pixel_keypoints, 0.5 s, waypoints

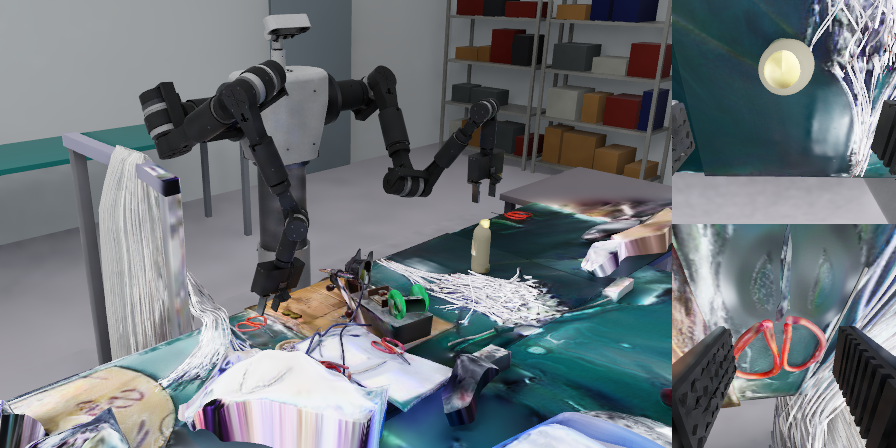R -184 227 1776, -30 88 37, -65 9 -75, 46. L 473 -91 2106, 1 94 35, -73 25 -64, 80. Camera 894, 0 -94 -34

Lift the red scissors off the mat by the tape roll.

R443597504440649502426656509
